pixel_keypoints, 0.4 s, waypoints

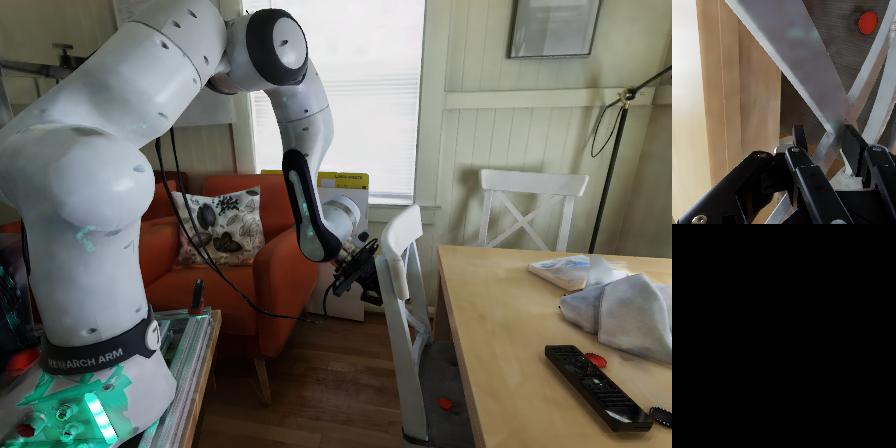R 172 202 876, 77 64 3, -61 72 33, 33. Camera 419, -1 -95 -31

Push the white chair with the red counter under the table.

R543576484585612483573628480
